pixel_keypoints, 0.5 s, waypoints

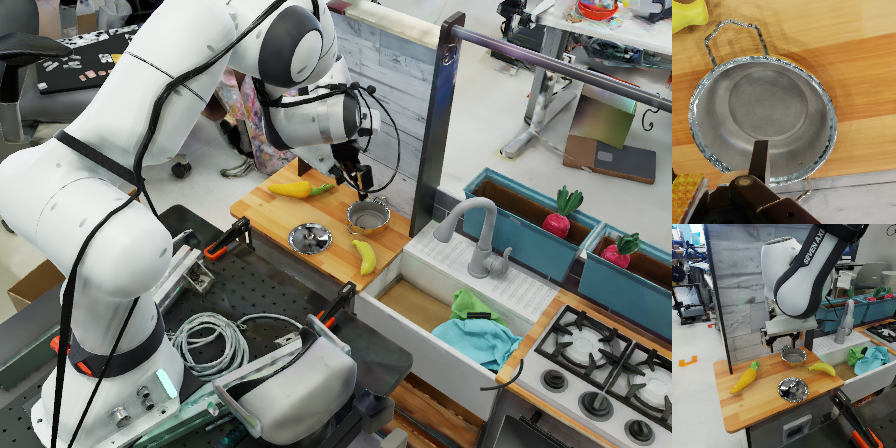R 35 -77 1483, 17 70 70, -63 -47 62, 73. Camera 1061, 0 -71 -70

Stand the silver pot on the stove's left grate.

R511414527527480534512464517
